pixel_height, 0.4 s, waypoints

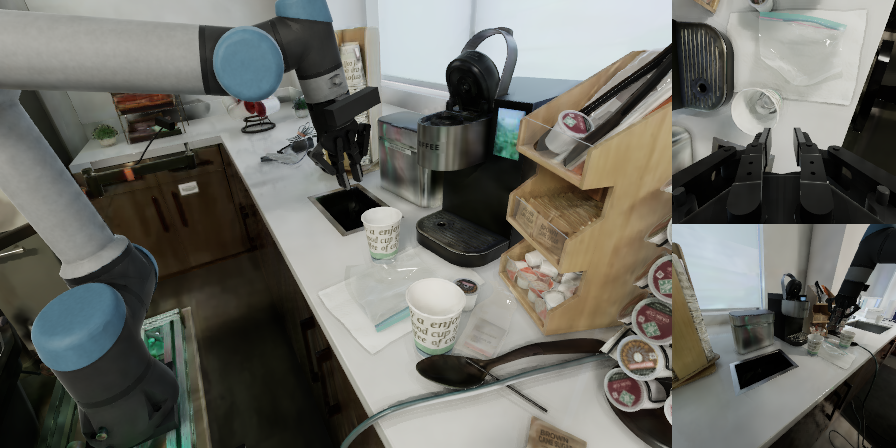R -2 258 635, 16 98 9, -79 18 -58, 23. Camera 490, -5 49 87, 99 11 0

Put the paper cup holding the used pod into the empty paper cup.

R362197174505523496501
